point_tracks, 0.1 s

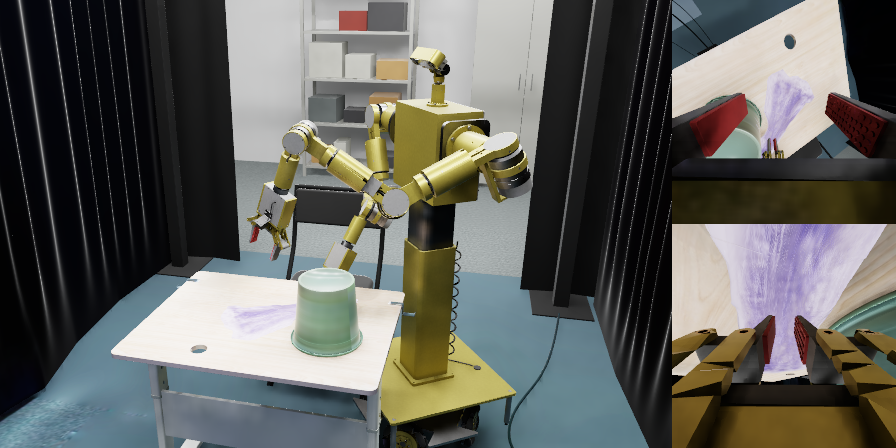R -57 255 1999, -46 89 -1, 50 25 -83, 22. L -205 74 1690, -29 81 51, -70 -55 46, 81. Camera 959, 0 -94 -34
0: (335.2, 268.6, 2.000)
1: (315.8, 298.5, 2.016)
2: (321.8, 302.9, 1.982)
10: (273.3, 215.6, 1.628)
11: (251.7, 240.2, 1.713)
12: (274.7, 260.5, 1.667)

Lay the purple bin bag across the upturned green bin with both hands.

0: (335.3, 268.1, 2.001)
1: (313.1, 296.0, 2.033)
2: (325.0, 304.7, 1.967)
10: (273.8, 216.7, 1.627)
11: (252.0, 241.3, 1.712)
12: (275.8, 261.8, 1.665)
